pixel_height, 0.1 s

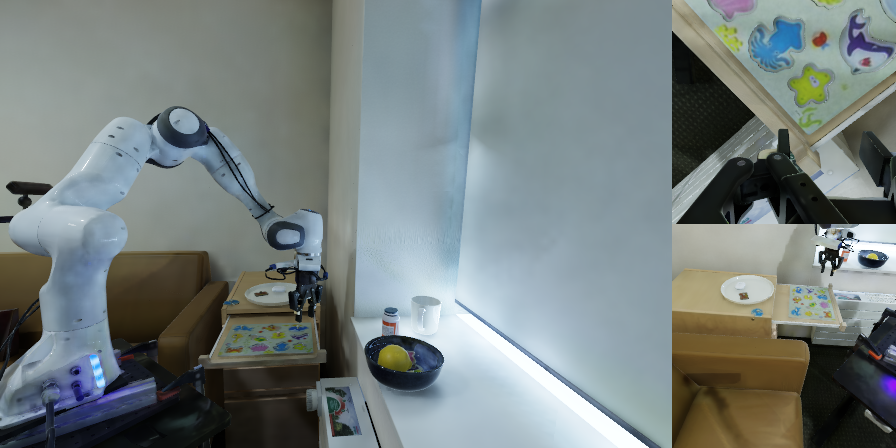R -102 437 1028, -6 100 -4, 61 7 79, 56. Camera 506, 0 13 99, 100 0 0

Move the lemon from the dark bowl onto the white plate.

R315312112501486501527
